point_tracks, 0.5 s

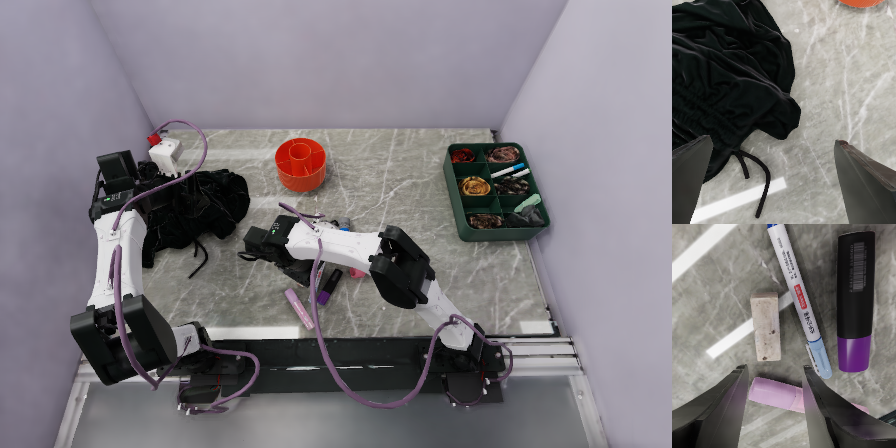R -79 128 965, 24 19 95, 83 47 -30, 40. L -344 -66 886, 31 -33 89, 94 21 -25, 86. Camera 956, 2 -50 -86
0: (288.1, 270.6, 0.850)
1: (295.5, 268.2, 0.974)
2: (314.4, 280.1, 0.956)
10: (151.0, 211.2, 0.779)
11: (208.7, 200.2, 0.872)
12: (170.2, 191.3, 0.899)

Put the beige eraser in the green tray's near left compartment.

0: (289.1, 273.9, 0.872)
1: (294.6, 270.1, 0.995)
2: (313.7, 282.0, 0.979)
10: (151.0, 211.1, 0.779)
11: (208.8, 200.1, 0.873)
12: (170.3, 191.2, 0.899)
